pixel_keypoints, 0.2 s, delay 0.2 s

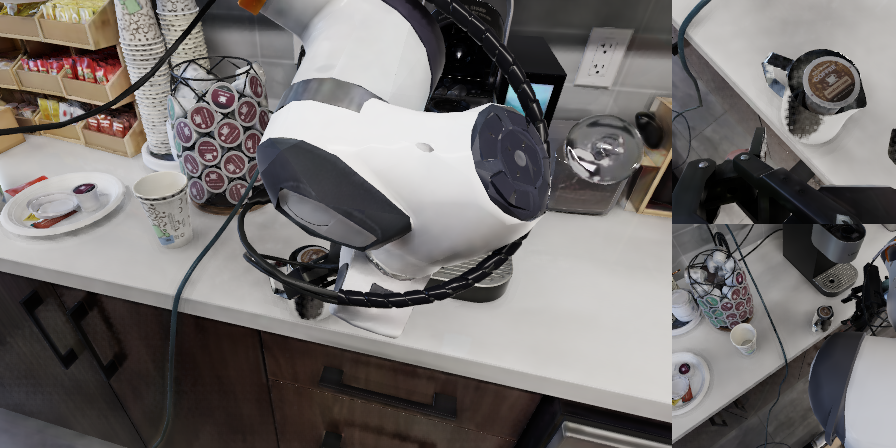R -10 65 538, -33 30 90, 85 -31 42, 88. Camera 490, 0 -80 -60

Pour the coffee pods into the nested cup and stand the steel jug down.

R524539510455589515526549507
